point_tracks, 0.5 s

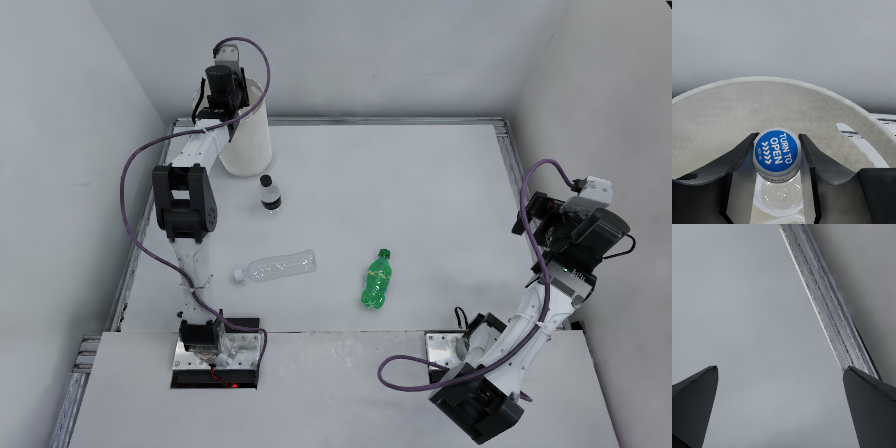R 447 -12 796, 26 -58 77, 95 29 -10, 88. L -281 -375 1036, -10 -70 71, 100 -7 7, 29. Camera 956, 0 -48 -88
0: (554.5, 254.7, 0.703)
1: (518.6, 211.4, 0.801)
2: (568.9, 225.9, 0.790)
10: (231.4, 110.9, 0.951)
11: (244.6, 89.9, 1.037)
12: (227.1, 90.7, 1.034)

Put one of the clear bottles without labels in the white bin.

0: (554.5, 254.8, 0.703)
1: (518.6, 211.5, 0.801)
2: (568.9, 226.0, 0.790)
10: (230.9, 111.0, 0.953)
11: (238.8, 90.2, 1.039)
12: (231.6, 90.7, 1.037)
